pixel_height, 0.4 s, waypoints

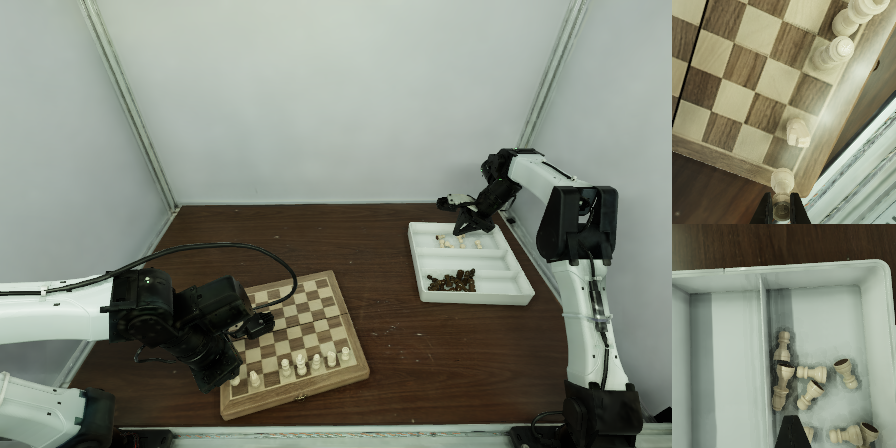R 332 573 669, -47 88 5, 10 0 100, 0. L -191 560 277, 18 97 14, 62 0 -79, 12. Camera 656, 0 63 78, 100 1 0

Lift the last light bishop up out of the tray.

R458234072499498499500 L232371096500500500488
